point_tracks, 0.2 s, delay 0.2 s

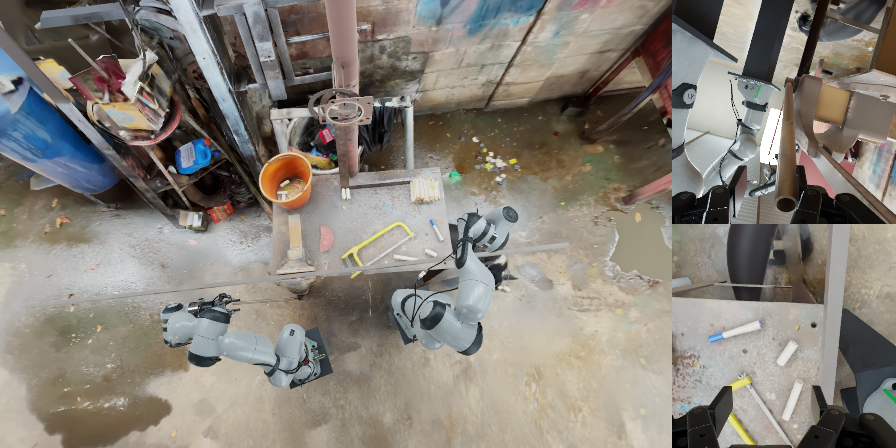R 590 60 1618, -15 28 95, 10 96 -26, 70. L -483 400 1720, 99 -12 10, -15 -84 53, 45. Camera 1889, -6 -28 -96
0: (476.9, 230.3, 1.504)
1: (461.3, 227.6, 1.630)
2: (465.0, 246.4, 1.606)
10: (213.1, 308.6, 1.709)
11: (238.0, 298.9, 1.737)
12: (238.0, 311.5, 1.703)

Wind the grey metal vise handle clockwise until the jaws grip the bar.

0: (476.8, 230.3, 1.504)
1: (461.2, 227.6, 1.630)
2: (465.0, 246.4, 1.606)
10: (212.5, 307.2, 1.715)
11: (237.0, 296.8, 1.742)
12: (237.4, 309.5, 1.709)
